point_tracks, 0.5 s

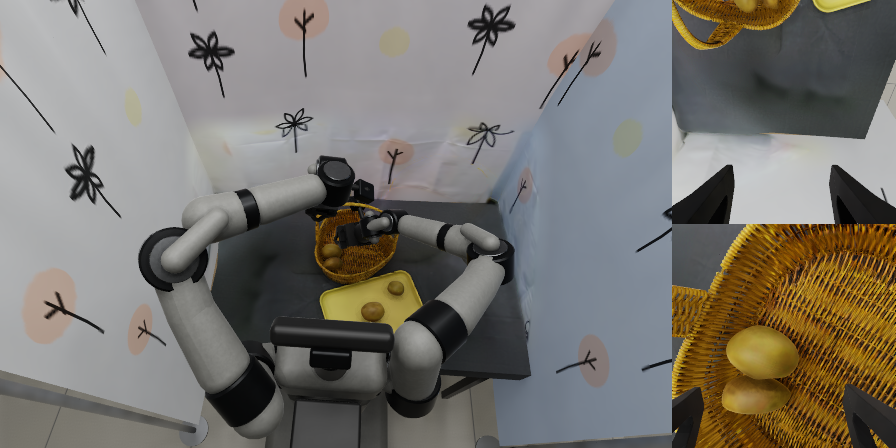R 35 44 1218, -45 21 87, 87 -10 47, 75. L -42 -35 920, -18 46 87, -1 88 -47, 50. Camera 1197, 2 -51 -86
0: (368.0, 231.0, 1.113)
1: (333.9, 240.5, 1.195)
2: (360.9, 236.7, 1.240)
10: (325.8, 179.4, 0.815)
11: (317.3, 222.0, 0.903)
12: (318.3, 195.6, 0.936)

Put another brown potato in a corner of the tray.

0: (357.0, 238.5, 1.141)
1: (324.9, 248.1, 1.224)
2: (351.4, 243.7, 1.268)
10: (325.8, 179.4, 0.815)
11: (317.4, 222.0, 0.903)
12: (318.3, 195.6, 0.936)
